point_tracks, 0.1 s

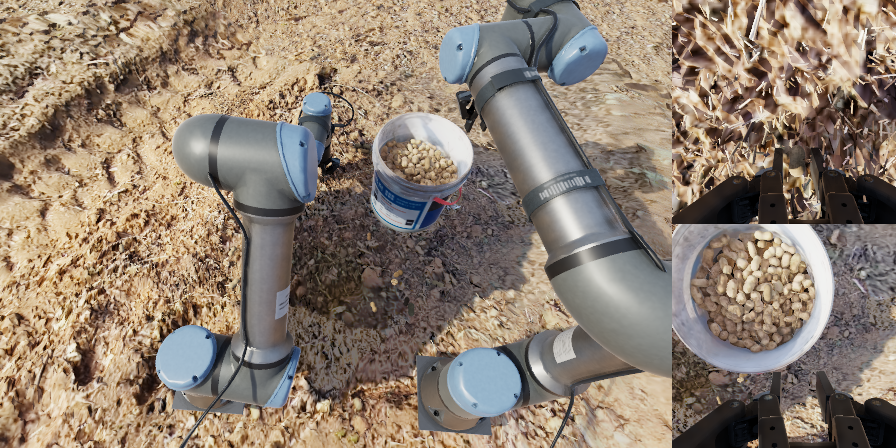R 308 -217 834, -2 50 87, 99 -8 7, 30. L -56 -155 1247, -2 50 87, 100 7 -1, 24. Camera 1017, 2 -50 -86
0: (497.6, 80.1, 0.730)
1: (465.2, 125.9, 0.832)
2: (487.2, 124.5, 0.836)
10: (318.3, 152.6, 1.143)
11: (325.5, 177.2, 1.247)
12: (312.3, 176.3, 1.247)

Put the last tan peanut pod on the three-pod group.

0: (497.6, 80.2, 0.730)
1: (465.2, 125.9, 0.832)
2: (487.2, 124.5, 0.836)
10: (318.3, 152.7, 1.143)
11: (325.3, 177.3, 1.247)
12: (312.5, 176.4, 1.248)
